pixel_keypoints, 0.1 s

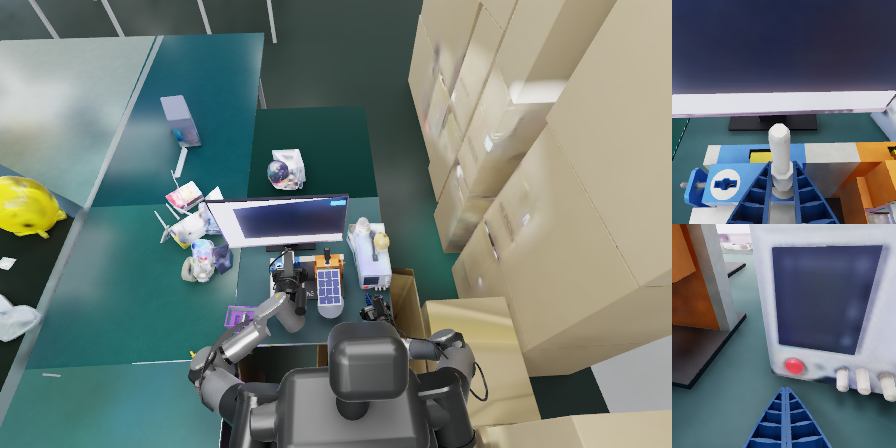R 134 303 1511, -30 -55 78, 95 -26 18, 0. L -166 147 1342, -6 -46 89, 100 -6 4, 14. Camera 1450, 0 -55 -83

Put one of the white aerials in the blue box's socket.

R542639500528609499535605501 L454588503459559503453560503
